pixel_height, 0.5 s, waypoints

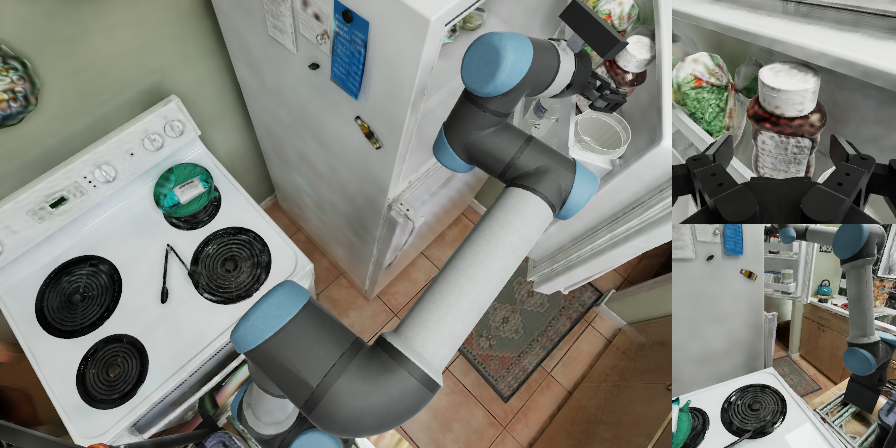R 436 472 469, 85 42 34, 39 -4 -92, 85. Camera 1099, 0 92 40, 100 0 0

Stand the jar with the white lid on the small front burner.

R596074641500500500501
